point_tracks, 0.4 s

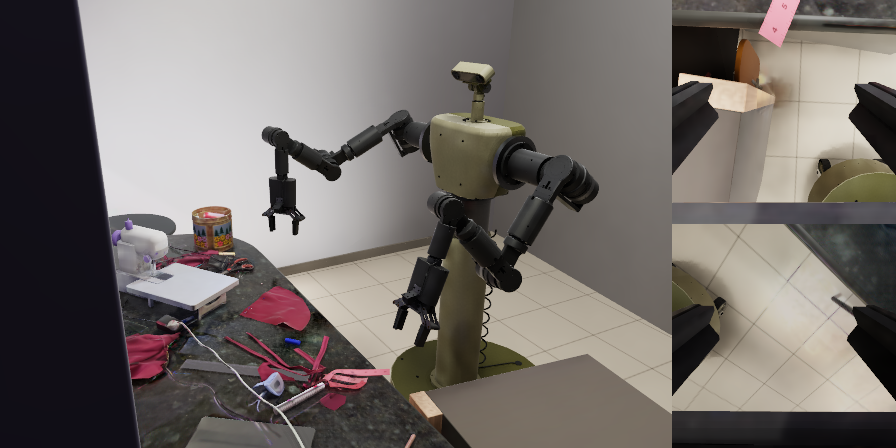R -185 33 2107, 0 94 33, -92 -13 38, 78. L 179 285 1484, -30 94 16, -48 -29 83, 78. Base. Camera 849, 0 -94 -34
0: (283.0, 200.9, 2.067)
1: (296.2, 235.1, 2.089)
2: (272.0, 231.3, 2.125)
10: (422.9, 293.8, 1.465)
11: (396.3, 329.4, 1.524)
12: (419.0, 347.0, 1.443)
base: (0.000, 0.000, 0.000)

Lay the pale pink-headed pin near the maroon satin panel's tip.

0: (283.0, 200.9, 2.067)
1: (296.2, 235.1, 2.088)
2: (271.9, 231.3, 2.125)
base: (0.019, 0.006, 0.029)
